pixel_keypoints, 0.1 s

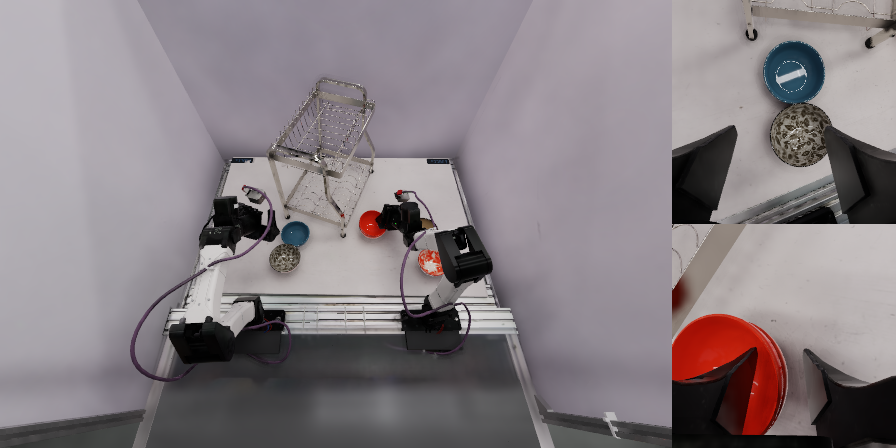R 194 -24 1094, -37 -43 83, 92 -6 38, 44. L -241 13 907, 35 -23 91, 93 20 -30, 85. Camera 982, -2 -52 -86

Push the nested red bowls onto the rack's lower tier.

R563511501541492503552491498 L407520500
